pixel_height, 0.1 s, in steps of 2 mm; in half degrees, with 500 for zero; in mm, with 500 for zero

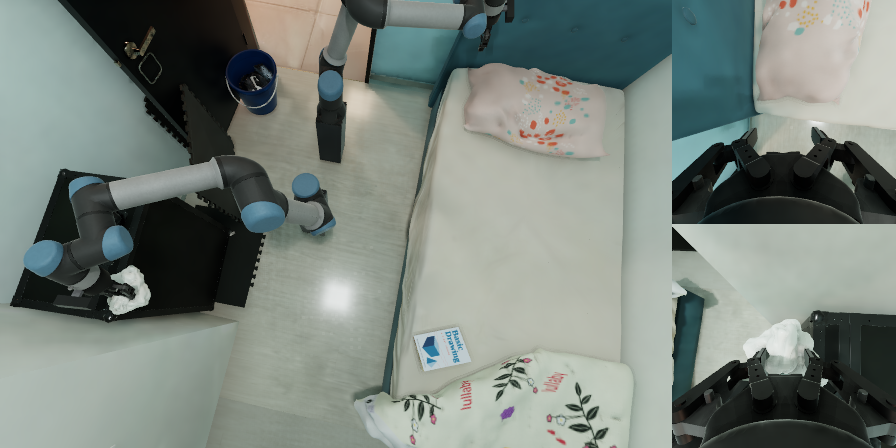R -660 963 10, 0 96 -28, -100 2 9, 56. L 624 1099 1078, 18 98 1, -12 3 -99, 85. Camera 1881, 0 97 23, 100 0 0

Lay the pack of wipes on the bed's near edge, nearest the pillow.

R161308455498468499460 L481041391500500500501
